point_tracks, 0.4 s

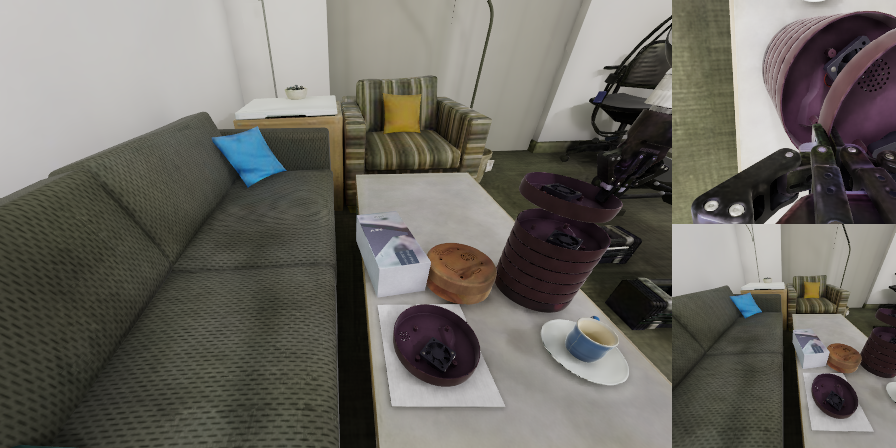R 561 -59 560, -16 82 55, -99 -15 -7, 4. Camera 547, -3 -83 -55
0: (652.1, 138.5, 0.494)
1: (610.7, 196.7, 0.561)
2: (600.2, 194.9, 0.559)

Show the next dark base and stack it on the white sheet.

0: (670.5, 114.5, 0.451)
1: (607.1, 176.5, 0.507)
2: (600.6, 171.5, 0.501)
